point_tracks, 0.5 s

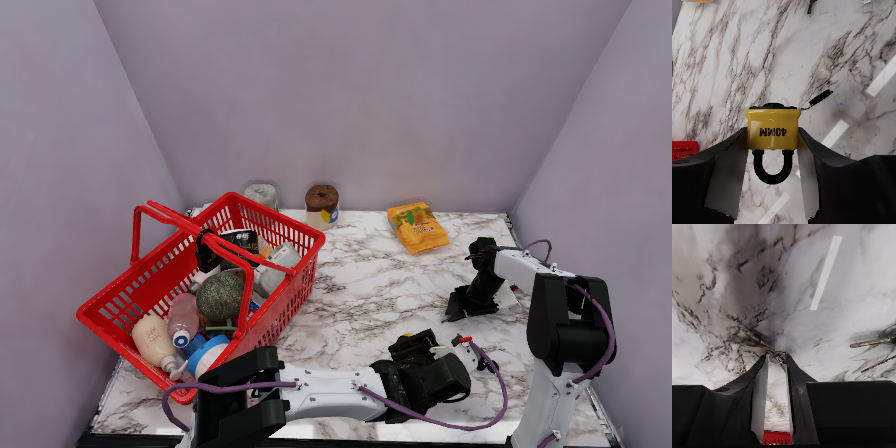R 319 248 895, -4 70 71, 16 71 -69, 17. L 168 278 744, 37 -20 91, 52 85 -2, 44. Camera 826, 1 -70 -72
0: (468.9, 291.5, 0.809)
1: (451.8, 310.0, 0.908)
2: (457.3, 322.4, 0.882)
10: (400.8, 382.0, 0.635)
11: (418.4, 360.3, 0.743)
12: (403.4, 335.8, 0.744)

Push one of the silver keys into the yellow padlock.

0: (468.8, 294.3, 0.804)
1: (452.8, 315.8, 0.896)
2: (456.1, 323.2, 0.881)
10: (400.7, 382.0, 0.634)
11: (416.7, 357.6, 0.743)
12: (405.0, 338.5, 0.744)
